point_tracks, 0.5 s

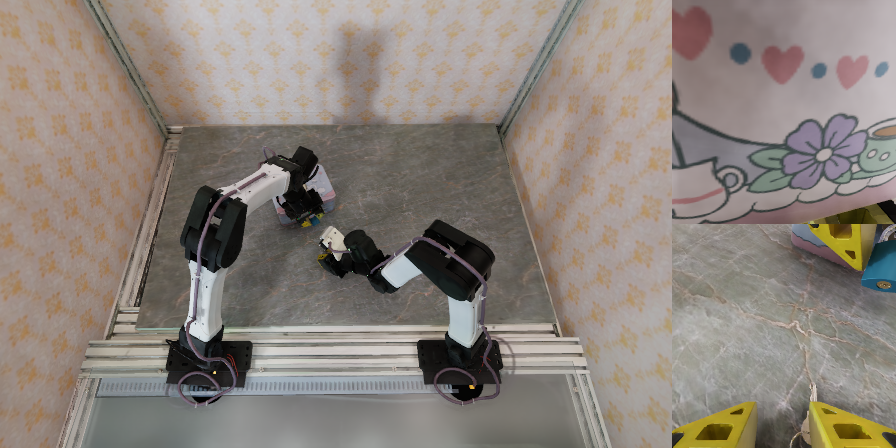R -30 83 1041, -68 -13 72, 57 -72 41, 24. L -65 -16 1057, 29 45 84, 87 -49 -4, 23. Camera 963, 1 -49 -87
0: (356.1, 262.1, 0.955)
1: (320.7, 259.3, 1.032)
2: (329.8, 247.6, 1.050)
10: (297.2, 196.7, 0.956)
11: (319.7, 214.7, 1.056)
12: (306.5, 222.1, 1.058)

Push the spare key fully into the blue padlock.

0: (359.8, 257.8, 0.956)
1: (324.3, 254.8, 1.034)
2: (333.8, 243.4, 1.052)
10: (297.2, 196.7, 0.956)
11: (316.1, 216.7, 1.056)
12: (310.1, 220.1, 1.057)
